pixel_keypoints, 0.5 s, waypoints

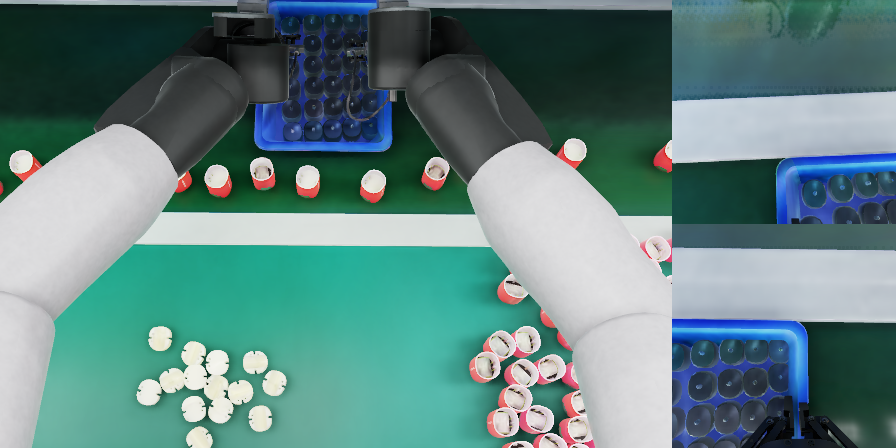R 59 -223 952, -1 -19 98, 100 1 1, 4. L -89 -237 952, -2 -28 96, 100 1 3, 4. Camera 851, 1 -32 -95

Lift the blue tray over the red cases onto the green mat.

R555211457539220463554221463 L421211463438208467423208467
